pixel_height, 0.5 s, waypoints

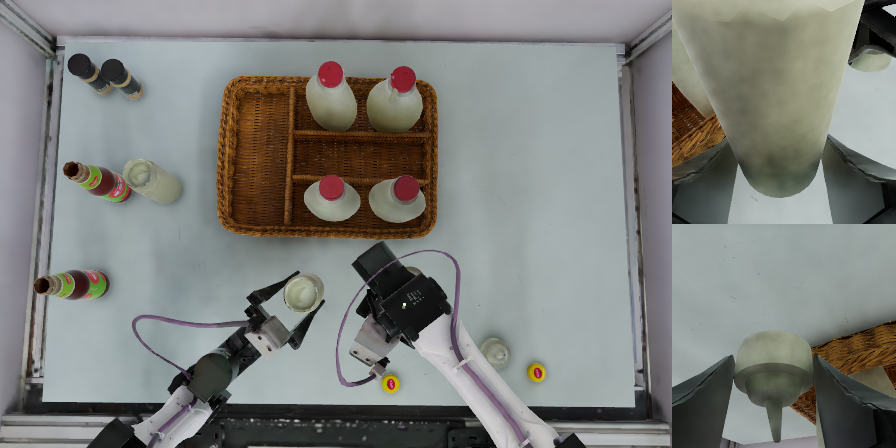R 123 917 -9, 3 100 -3, -86 4 52, 56. L -50 897 -17, 75 1 67, 66 5 -75, 58. Camera 1008, 0 99 11, 100 0 0

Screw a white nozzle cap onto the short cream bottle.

R415308173502499502487 L324300098498528500482
